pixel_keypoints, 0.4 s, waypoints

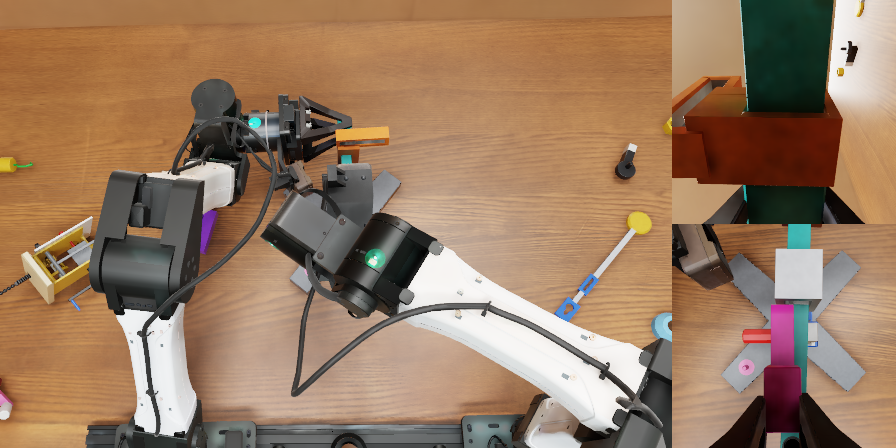R 14 16 738, -5 -16 99, 100 -8 4, 17. L 10 -140 833, 100 -5 1, 1 33 94, 30. Camera 913, 0 -34 -94

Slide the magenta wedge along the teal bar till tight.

R520552501508521502523519500 L424363500506362484506352518
